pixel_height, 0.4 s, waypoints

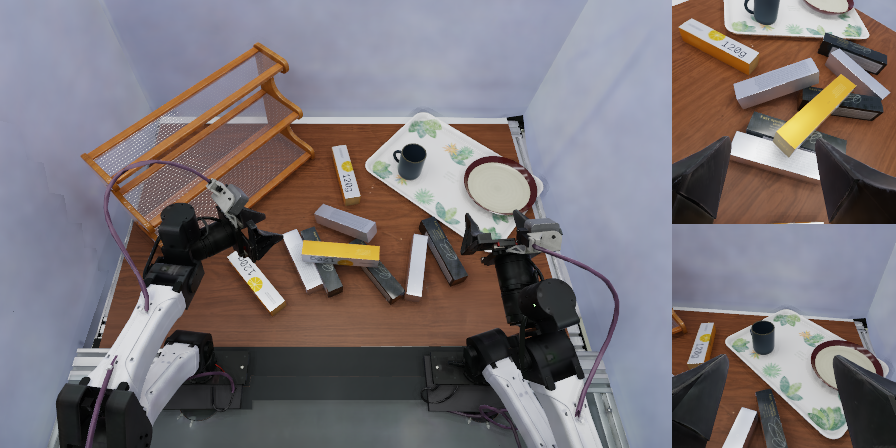R 295 641 382, -8 -18 98, 100 -4 8, 86. L -140 756 427, 78 20 60, 63 -16 -76, 68. Camera 966, 1 87 49, 100 -1 0

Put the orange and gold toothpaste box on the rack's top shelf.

R493217324 L307232174507565523500
